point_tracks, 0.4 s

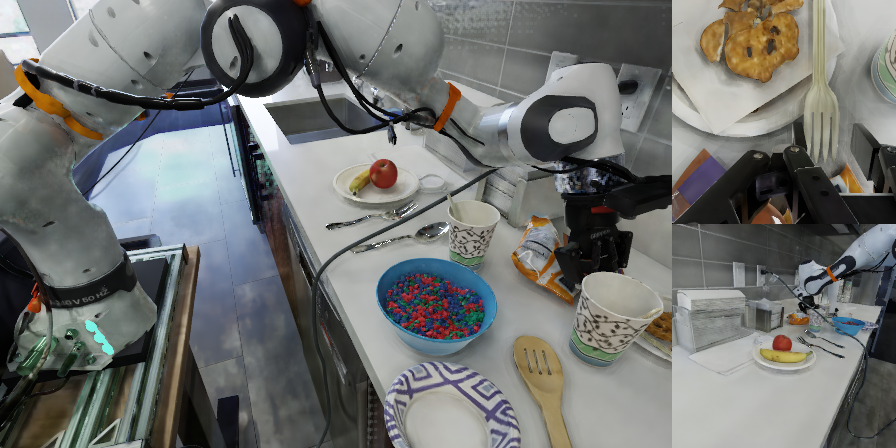R 414 111 593, 19 97 16, -93 23 -30, 38. Camera 469, -4 -84 -55
0: (592.2, 220.2, 0.574)
1: (611.3, 289.0, 0.601)
2: (584.8, 299.3, 0.584)

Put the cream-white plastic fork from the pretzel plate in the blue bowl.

0: (593.9, 222.4, 0.573)
1: (612.2, 290.8, 0.602)
2: (585.5, 301.2, 0.585)
